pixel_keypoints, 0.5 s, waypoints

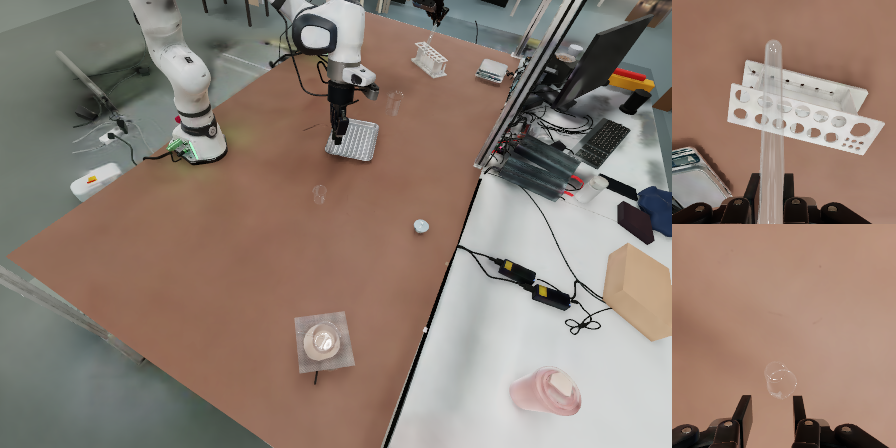R 3 -267 960, -8 76 64, 24 64 -73, 34. L 497 -993 1513, 33 32 89, -66 -59 46, 18. Camera 853, 7 -59 -81

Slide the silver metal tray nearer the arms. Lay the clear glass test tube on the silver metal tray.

R492355346486419345499429331 L587182457580228444584228451
